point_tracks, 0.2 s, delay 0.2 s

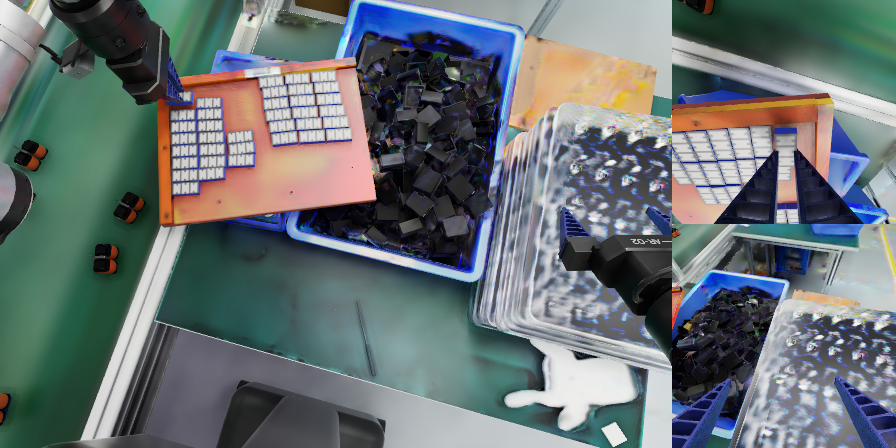R 336 -14 529, 1 -63 78, 100 0 -1, 103. L -260 -213 709, 8 25 97, -6 -97 25, 17. Camera 820, 0 -25 -97
0: (667.3, 285.3, 0.435)
1: (559.0, 213.2, 0.529)
2: (660.2, 212.7, 0.528)
10: (140.2, 48.0, 0.593)
11: (178.6, 85.0, 0.713)
12: (177.8, 104.7, 0.704)

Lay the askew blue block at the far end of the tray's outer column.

10: (145.1, 52.8, 0.603)
11: (182.1, 92.7, 0.722)
12: (181.7, 103.4, 0.717)
